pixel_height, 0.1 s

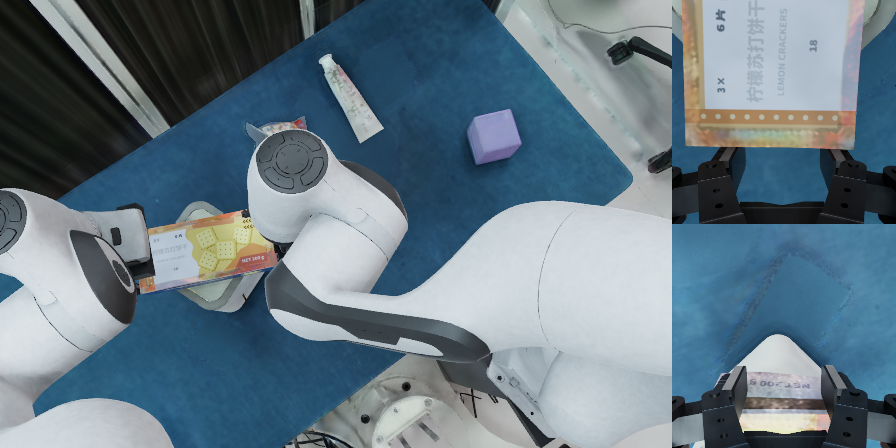R -83 868 160, -13 99 -4, 24 -1 -97, 48. L -302 865 110, 5 100 -1, 24 -2 -97, 48. Camera 1075, 0 98 20, 100 0 0

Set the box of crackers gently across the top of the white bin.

R287229221501500503501 L107271221501500501499
